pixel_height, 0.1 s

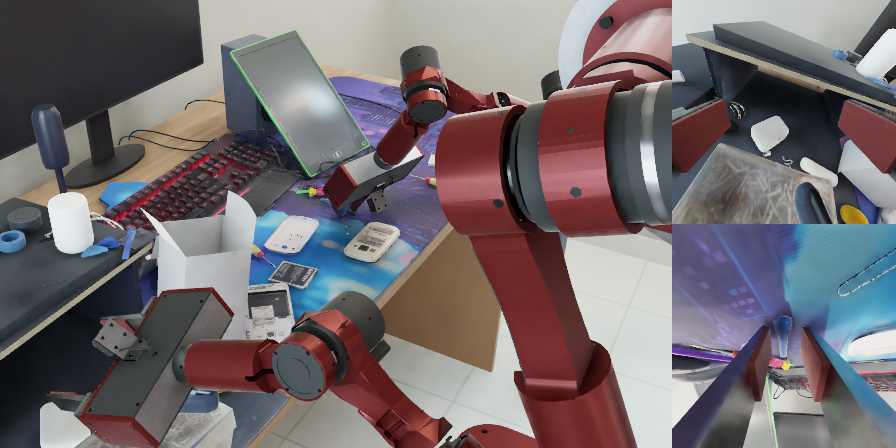R 20 698 1205, -39 82 42, -73 0 -68, 24. L -259 570 651, -81 38 45, 36 -28 89, 92. Camera 716, 0 52 85, 100 0 0

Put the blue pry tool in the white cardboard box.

R347207016500500500501 L088361149
